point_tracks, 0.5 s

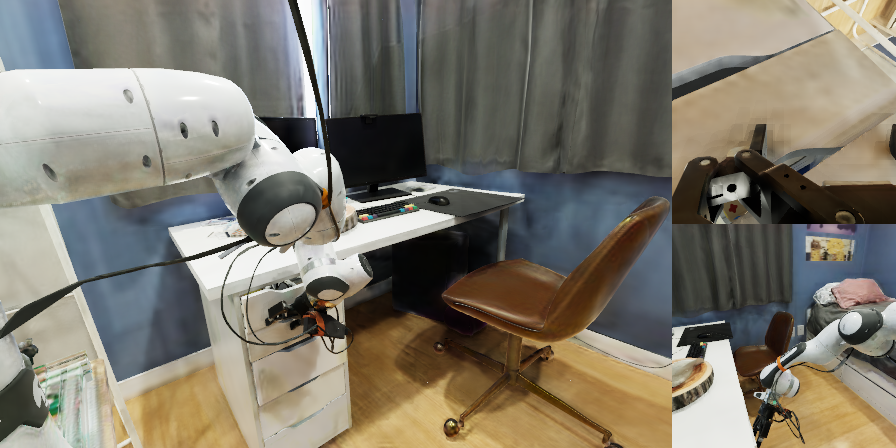R -167 297 959, -70 58 42, -67 -34 -66, 83. Camera 369, -6 -96 -28
0: (306.0, 306.2, 0.909)
1: (292.2, 327.9, 0.993)
2: (264.4, 323.3, 0.925)

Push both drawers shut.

0: (300.5, 302.2, 0.933)
1: (287.8, 323.2, 1.019)
2: (260.1, 318.0, 0.952)
